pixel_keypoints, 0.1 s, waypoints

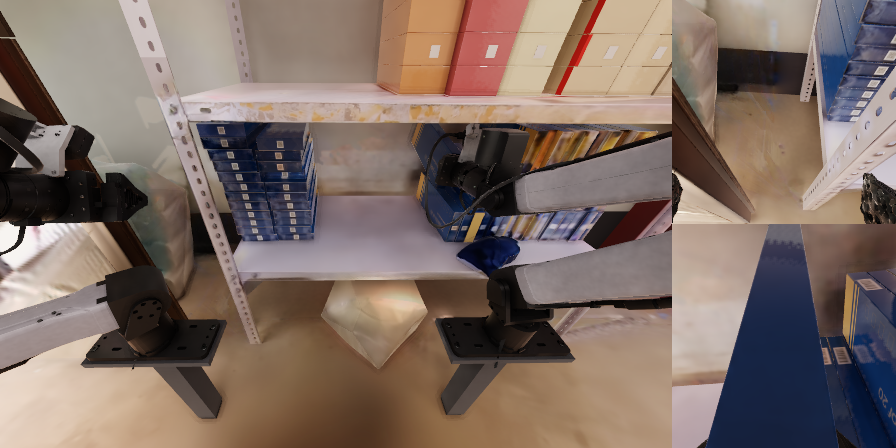R 278 -152 603, -4 -45 89, 99 9 9, 20. L -365 -37 386, -2 -5 100, 100 -4 1, 92. Camera 426, 0 -82 -57

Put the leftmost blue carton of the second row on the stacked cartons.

R614445470585418469591423474 L179459500314464499241468500
